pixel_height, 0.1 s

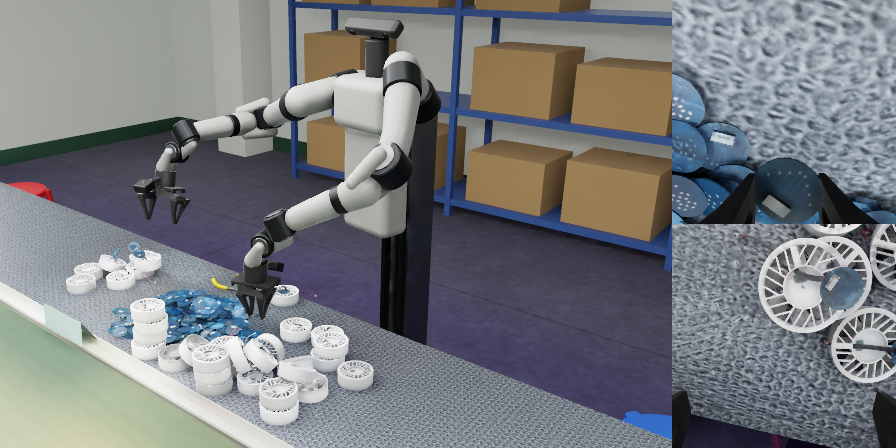R -490 667 1876, -11 97 -23, -91 -1 42, 89. L -190 785 1523, -2 100 0, 92 2 -39, 30. Base. Camera 824, 0 34 94, 100 0 0

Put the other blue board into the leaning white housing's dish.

R162218157500500500500 L263304066491491503496 B500500500
